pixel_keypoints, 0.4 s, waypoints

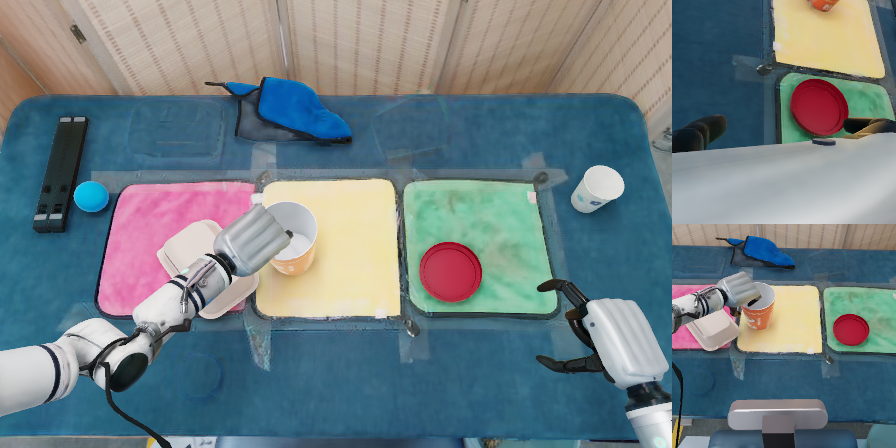R 300 143 658, -64 4 76, 4 -100 9, 88, tips -6 79 140, -13 154 146, -20 83 87, -35 85 75, -54 85 73. L -123 51 796, 6 35 93, 68 -70 22, 31, tips 3 97 124, 20 124 146, 23 82 86, 33 89 71, 50 88 64. Camera 850, -2 -41 -91

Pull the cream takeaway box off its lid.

R804667500708710500708589500t500500500i500499500 L404491424436509439406553432t500498502i500503501
